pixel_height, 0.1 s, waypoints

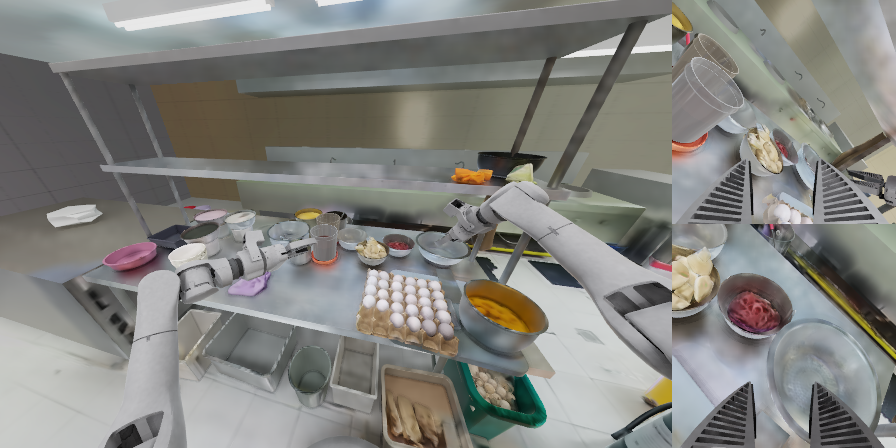R 451 420 677, 0 75 66, 82 -38 44, 55. L -102 383 572, 69 19 70, 55 -77 -33, 60. Base. Camera 631, 0 46 89, 100 0 0

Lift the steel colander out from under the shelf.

R441241193499501501501 L308246248500500500499 B499500500
